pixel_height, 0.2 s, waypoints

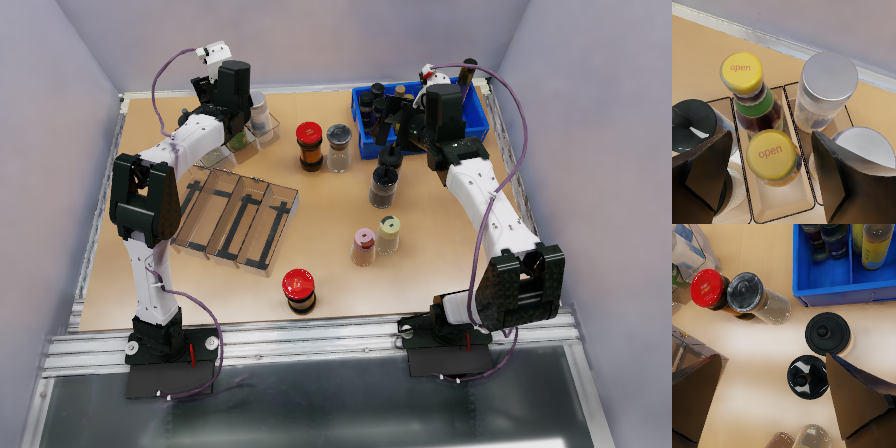R 124 713 591, -33 51 79, 92 35 16, 86. L -286 776 754, -42 37 83, 89 3 45, 65. Camera 955, 0 89 46, 100 0 0

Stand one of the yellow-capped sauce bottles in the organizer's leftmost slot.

R394133242 L221100174502499499499
